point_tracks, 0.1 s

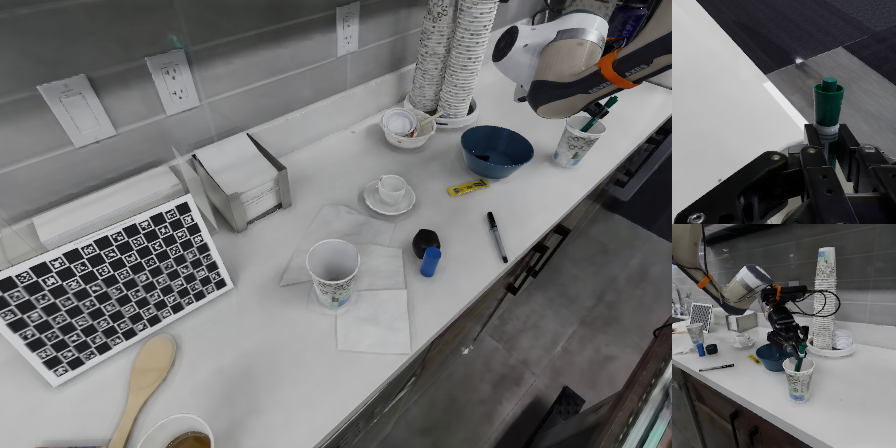R 625 -268 834, 87 24 44, 14 73 -67, 16. Camera 581, 1 -67 -74
0: (570.1, 90.6, 0.781)
1: (594.4, 107.1, 0.846)
2: (604.2, 114.9, 0.822)

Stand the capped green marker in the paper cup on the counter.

0: (563.3, 102.4, 0.803)
1: (588.5, 119.5, 0.864)
2: (593.8, 124.0, 0.850)
